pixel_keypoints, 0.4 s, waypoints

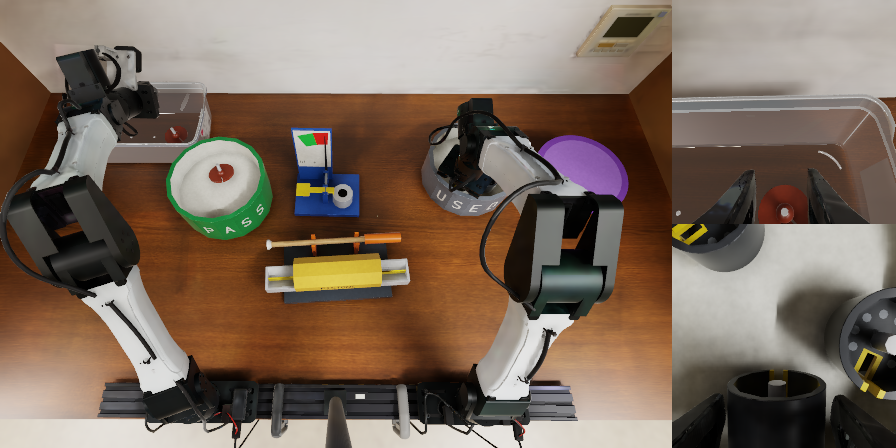R 288 -103 824, 20 11 97, 80 56 -23, 54. L -414 -288 795, -1 -51 86, 100 1 2, 26. Camera 785, 0 -39 -92

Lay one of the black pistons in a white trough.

R635409492616422490636440496 L287325507324308506306308507
